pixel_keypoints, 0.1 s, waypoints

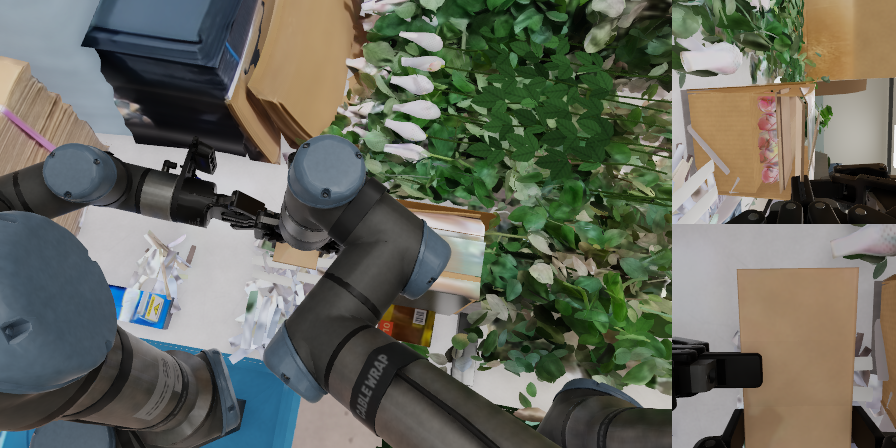R -61 36 776, -17 30 94, 97 21 11, 74. L -89 -5 786, 97 22 11, 17 -28 -94, 2. Camera 899, 0 -33 -95

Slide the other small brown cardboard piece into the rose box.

R470500499436525500487541498 L373472499447494503446498497
